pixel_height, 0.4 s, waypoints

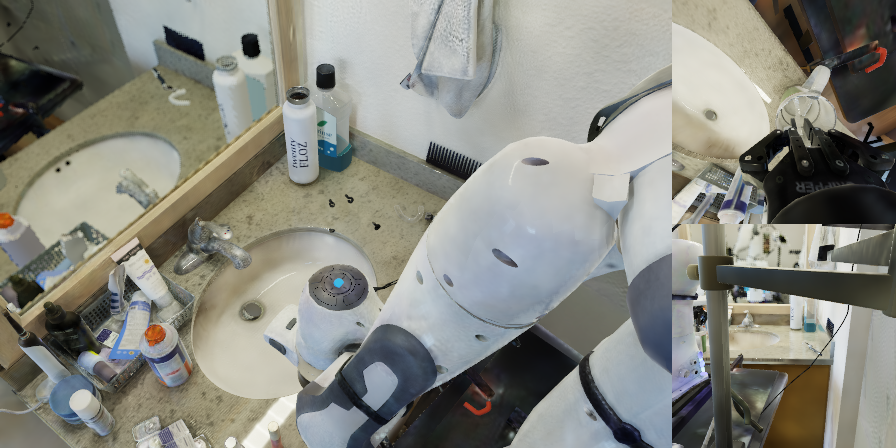R -30 847 318, -9 100 -3, 21 -1 -98, 20. Camera 942, 0 77 64, 100 0 0

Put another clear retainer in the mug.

R315410087501501500494
